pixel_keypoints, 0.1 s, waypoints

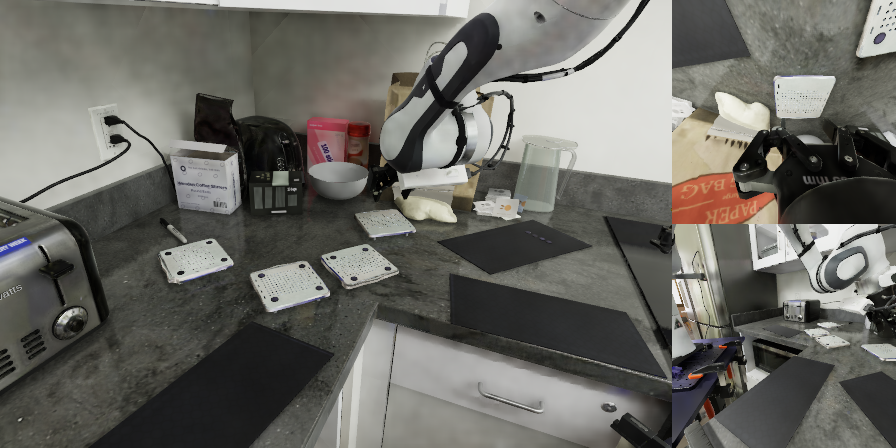R 124 -63 909, -17 57 80, -96 10 -28, 67. Camera 447, 3 -89 -46

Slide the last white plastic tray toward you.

R568405511568456508536461511
